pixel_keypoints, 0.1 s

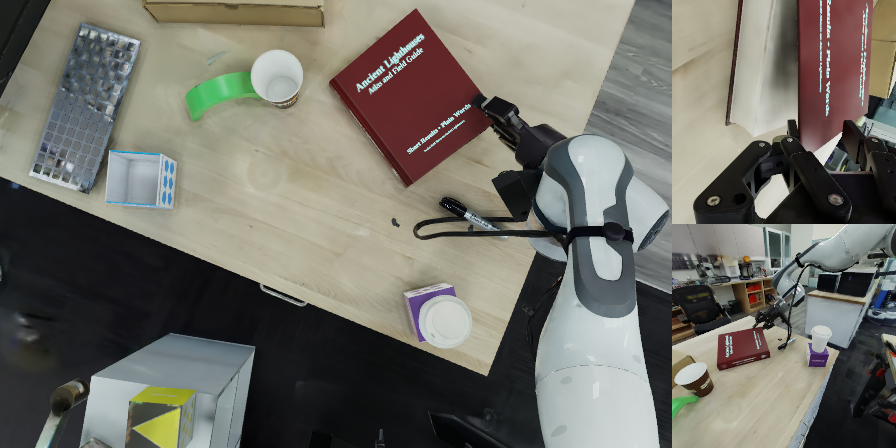R 256 -199 948, -51 -60 62, -49 -39 -78, 44. Camera 1026, 0 -4 -100

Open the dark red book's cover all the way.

R691393463649349466634328473
